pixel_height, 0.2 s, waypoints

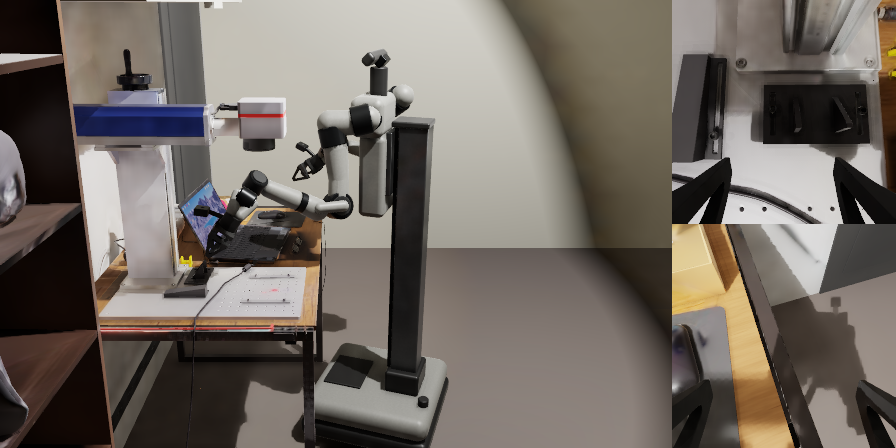R -154 696 2491, -74 63 26, 33 0 94, 89. L -378 717 1732, -57 82 -2, 0 3 100, 65. Base. Camera 838, 0 34 94, 100 0 0

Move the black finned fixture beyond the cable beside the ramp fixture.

R299176142499500499500 L214250125501499499501 B500500500
